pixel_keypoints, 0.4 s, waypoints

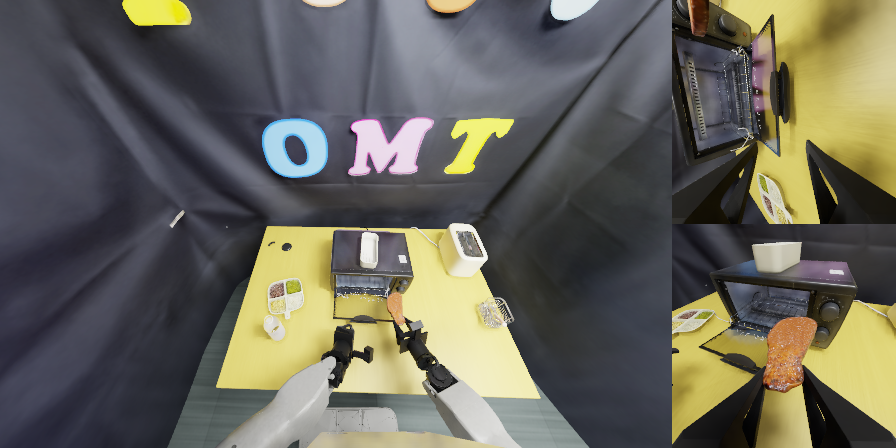R 241 368 807, -29 -44 85, 95 -22 21, 41. L 49 417 816, 31 -5 95, -7 99 7, 57. Base. Camera 995, 0 -66 -75

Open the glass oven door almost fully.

R570678532550639537554637526 L492699490505682490503650488 B500500500
